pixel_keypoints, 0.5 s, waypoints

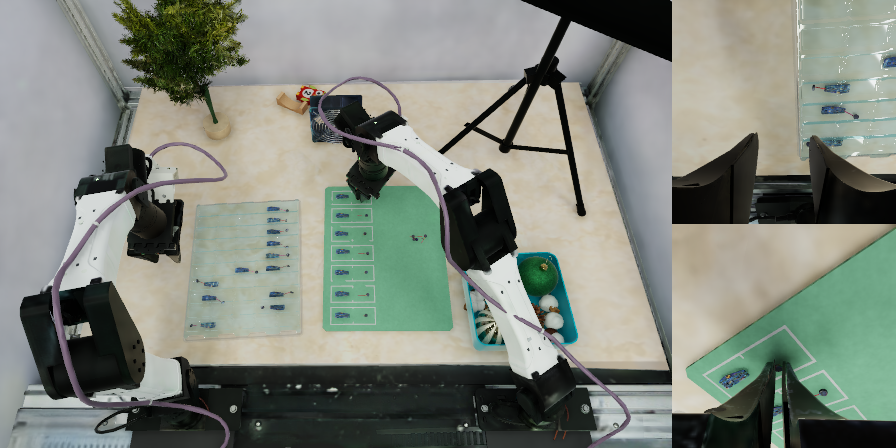R 59 -64 1109, 8 23 97, 78 59 -20, 5. L -314 55 948, 3 26 97, 100 -1 -3, 40. Camera 959, -2 -49 -87

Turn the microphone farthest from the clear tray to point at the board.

R527429504523445505538461502 L306522500346544500318544500
